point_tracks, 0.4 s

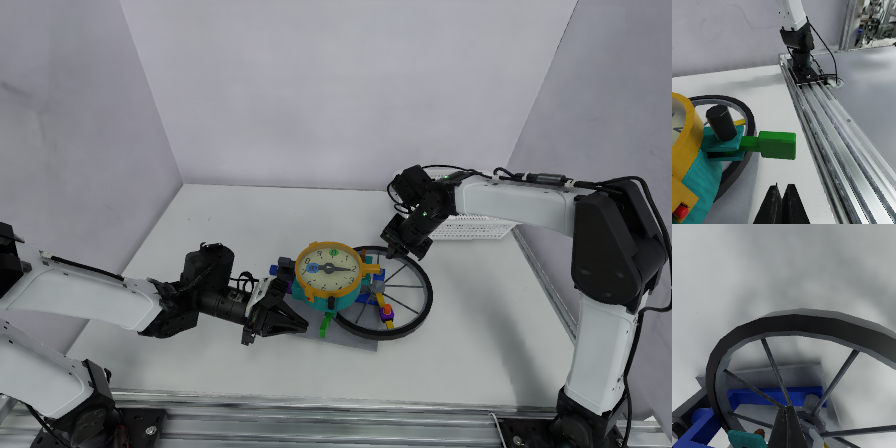R 129 72 761, -34 55 77, 77 63 -11, 0. L -64 182 576, 95 31 6, -18 70 -69, 0. Camera 666, 2 -75 -66
0: (417.4, 227.0, 0.669)
1: (387.1, 251.6, 0.762)
2: (393.8, 257.0, 0.760)
10: (235.4, 305.5, 0.568)
11: (298.8, 330.7, 0.569)
12: (301.7, 320.5, 0.582)

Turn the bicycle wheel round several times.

0: (435.8, 239.9, 0.588)
1: (399.7, 266.9, 0.680)
2: (407.3, 273.0, 0.677)
10: (235.3, 305.5, 0.568)
11: (298.8, 330.7, 0.568)
12: (301.7, 320.4, 0.582)
